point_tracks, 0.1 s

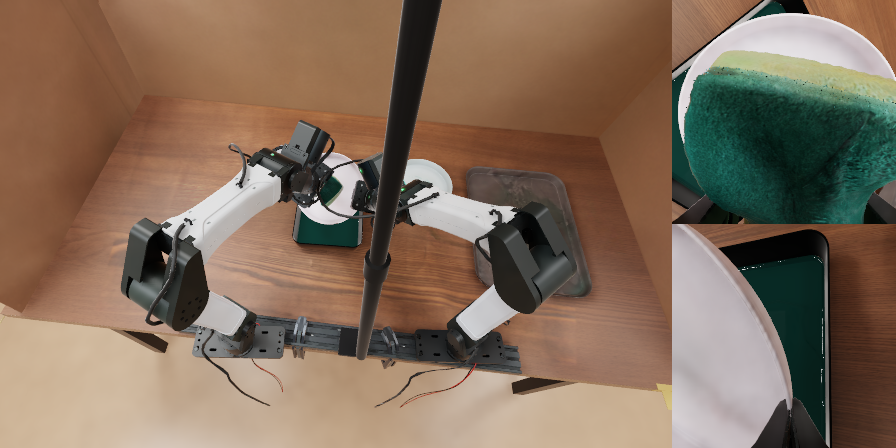R 69 -68 904, -23 -13 96, 94 21 26, 2. L -47 -96 837, 18 -4 98, 57 -81 -14, 49. Camera 870, 2 -52 -86
0: (380.3, 200.2, 0.789)
1: (359.4, 196.3, 0.901)
2: (367.5, 198.2, 0.907)
10: (302.0, 178.8, 0.719)
11: (324.3, 170.8, 0.832)
12: (307.6, 195.2, 0.842)

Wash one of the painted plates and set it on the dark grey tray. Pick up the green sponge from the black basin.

0: (380.3, 200.2, 0.789)
1: (359.9, 196.3, 0.902)
2: (367.2, 198.1, 0.907)
10: (300.3, 179.3, 0.722)
11: (322.2, 173.5, 0.837)
12: (306.3, 195.7, 0.844)
